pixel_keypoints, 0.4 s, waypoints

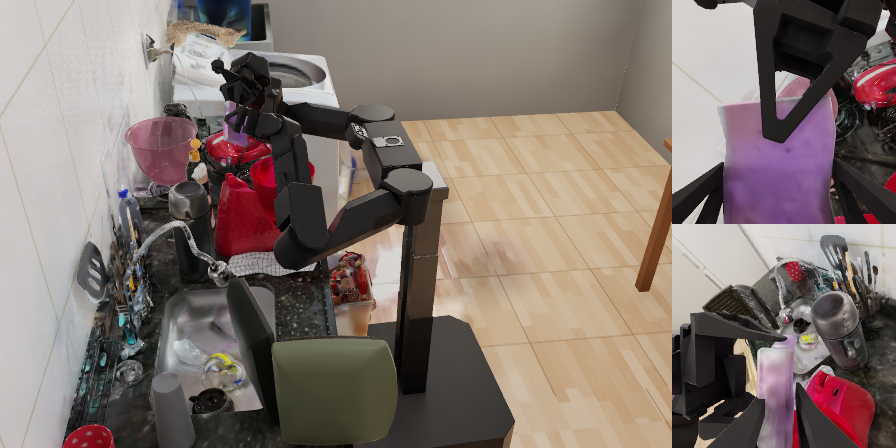R -267 -298 1872, -9 83 -55, -80 26 54, 19. L -254 -265 1855, -75 -19 63, 61 17 77, 77. Base. Camera 1317, 0 -83 -56

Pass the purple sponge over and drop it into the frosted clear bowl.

R408284500404331503399334497 L435356500420359505388340495
